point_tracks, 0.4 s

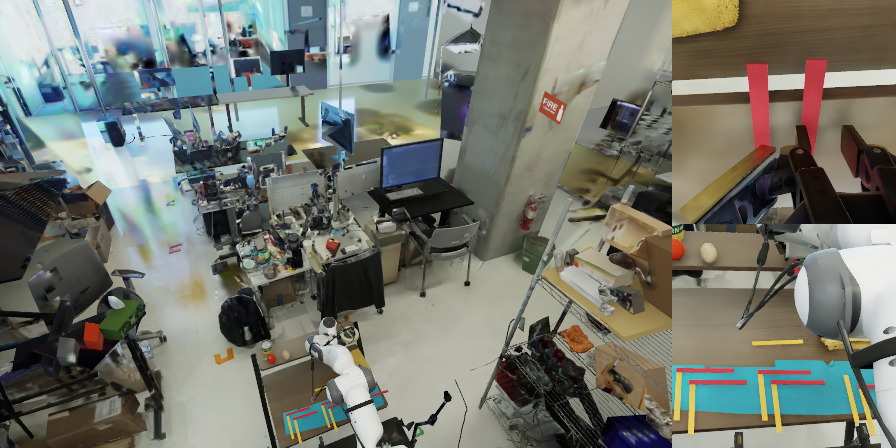R -83 729 2257, -13 60 79, -94 18 -29, 29. Camera 2040, 0 -82 -57
0: (324.5, 337.0, 2.162)
1: (326.2, 343.0, 2.264)
2: (318.5, 345.2, 2.249)

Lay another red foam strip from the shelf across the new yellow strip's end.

0: (325.4, 337.4, 2.171)
1: (327.5, 343.1, 2.273)
2: (319.7, 345.3, 2.260)
